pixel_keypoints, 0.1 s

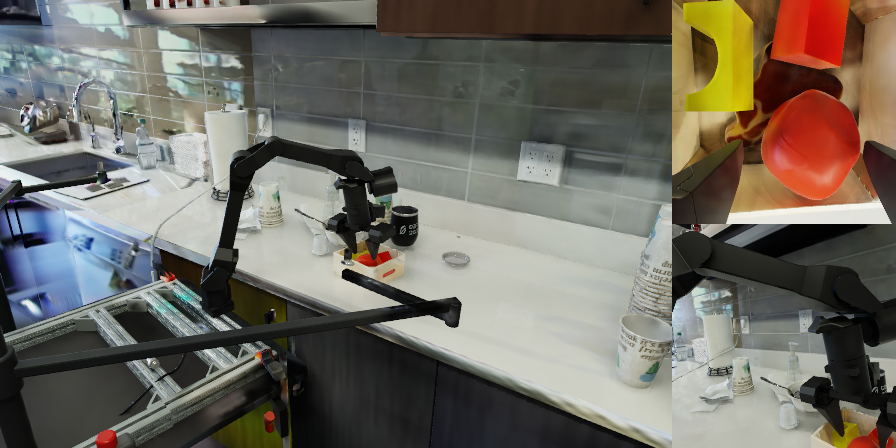R 73 74 1256, 16 90 41, 71 18 -68, 62. Camera 616, 0 -93 -38

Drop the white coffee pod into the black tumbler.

R521471495517530493539539497
